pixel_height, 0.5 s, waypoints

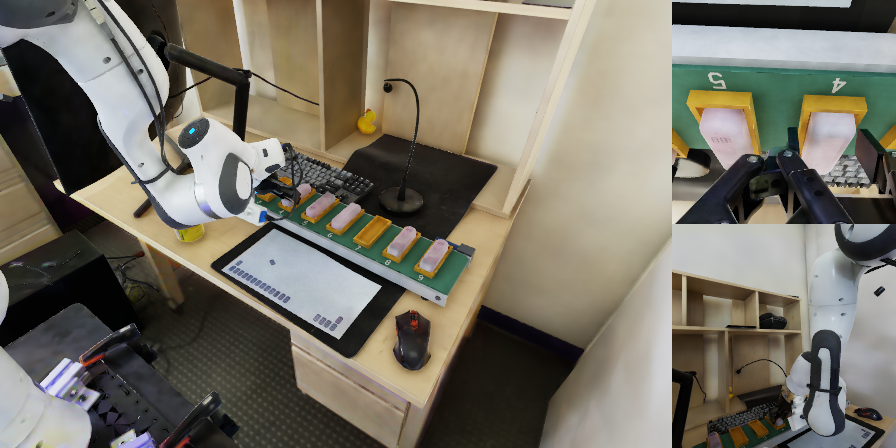R -125 561 783, 38 78 51, -82 2 57, 46. Camera 632, -1 64 77, 100 1 0

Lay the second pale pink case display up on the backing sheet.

R288197071502501502501
